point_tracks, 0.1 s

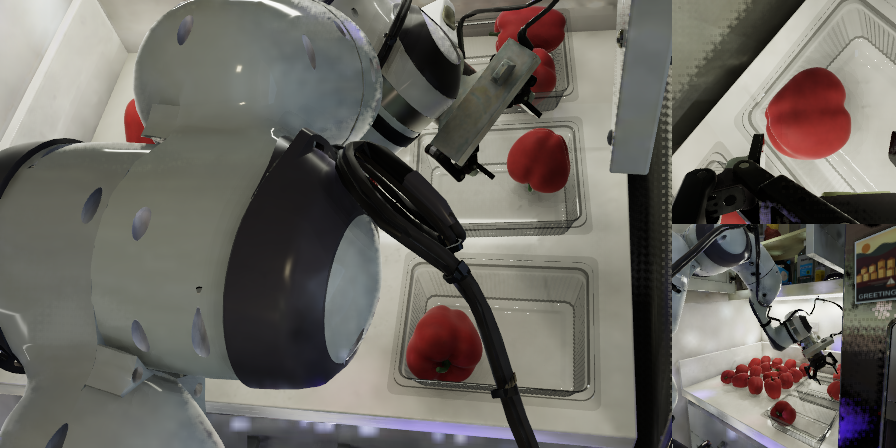R 220 -98 943, 68 36 64, -58 80 16, 87. Camera 848, -21 -56 -80
0: (458.0, 99.8, 0.866)
1: (540.2, 109.2, 0.934)
2: (486.8, 179.6, 0.952)

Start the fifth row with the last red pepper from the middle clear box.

0: (462.2, 95.6, 0.867)
1: (543.6, 104.2, 0.936)
2: (492.2, 176.0, 0.951)
